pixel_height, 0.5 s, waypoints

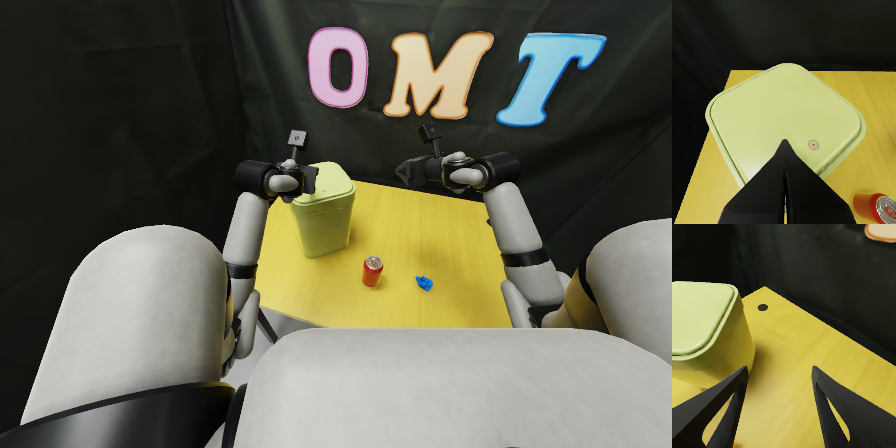R 209 331 547, -41 47 79, 89 0 46, 59. L -78 340 516, 22 51 83, 96 0 -26, 0. Base. Camera 692, 0 72 70, 100 -1 0

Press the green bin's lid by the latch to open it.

R407169361501501499499 L324184328490482502500 B500500498
